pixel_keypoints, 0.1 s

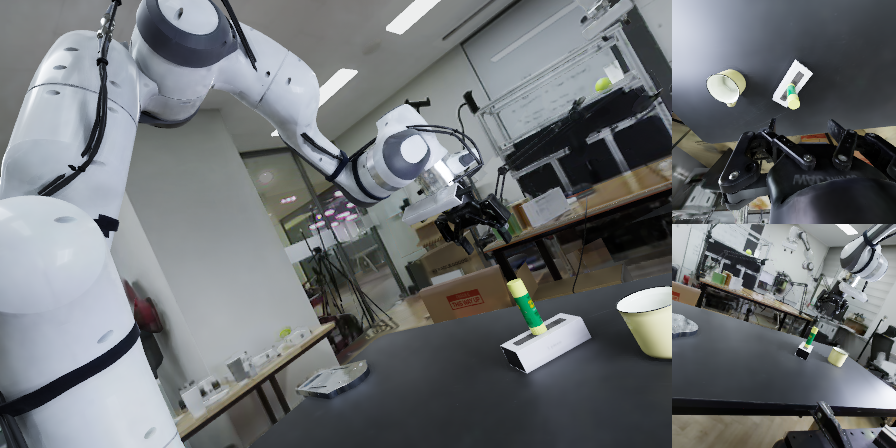R 322 49 795, 61 78 12, -53 30 79, 85. Camera 381, -44 -90 6

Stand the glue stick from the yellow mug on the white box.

R620470497677527497634547496
